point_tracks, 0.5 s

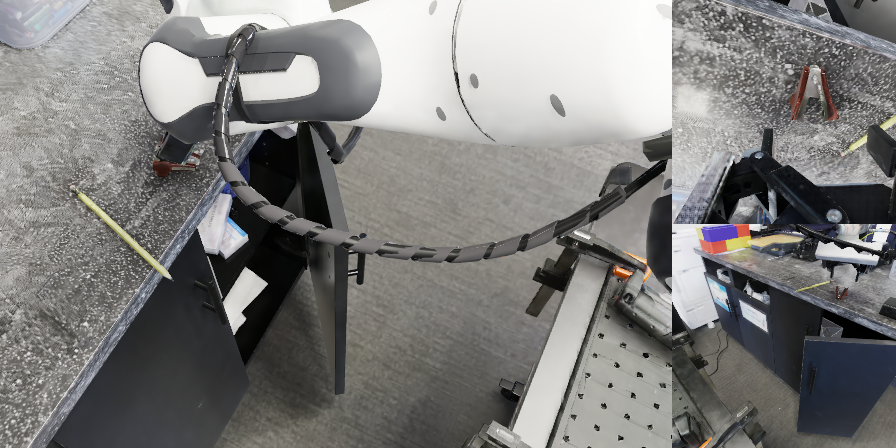R -193 -112 887, -43 38 82, -13 87 -48, 71. Camera 798, 0 -48 -88
0: (202.7, 74.2, 0.789)
1: (182.8, 99.5, 0.908)
2: (164.7, 161.1, 0.865)

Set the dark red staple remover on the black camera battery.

0: (193.6, 103.3, 0.835)
1: (174.4, 125.9, 0.952)
2: (158.8, 181.3, 0.912)
